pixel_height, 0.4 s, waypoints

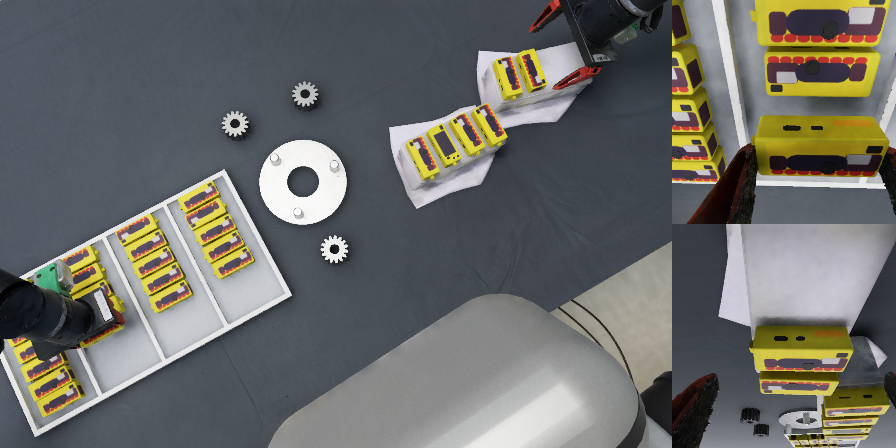R 305 803 390, -39 91 -12, 31 0 -95, 85. L -337 861 -6, 8 99 -13, 87 0 49, 60. Camera 919, 0 98 18, 100 0 0

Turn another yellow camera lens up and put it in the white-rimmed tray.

R543060105499500500501 L105335046500500500487
